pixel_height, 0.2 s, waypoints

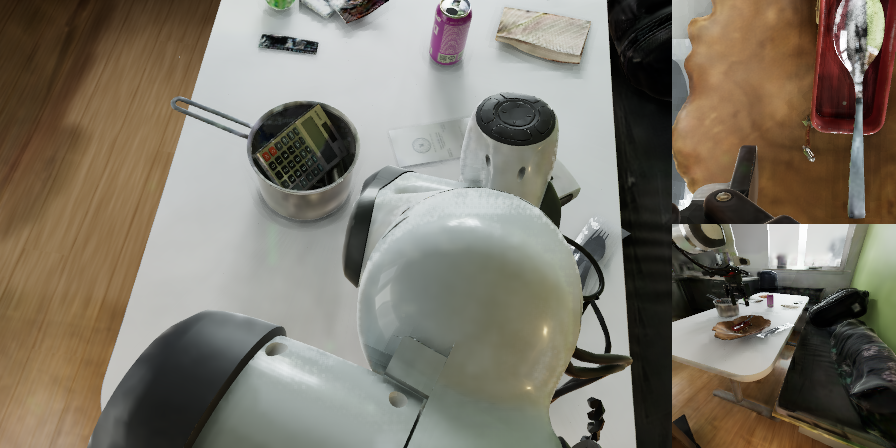R 198 809 379, 11 99 2, -94 10 31, 88. Camera 959, 0 87 49, 100 -1 0

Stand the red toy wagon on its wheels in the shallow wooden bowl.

R478281154499498504500
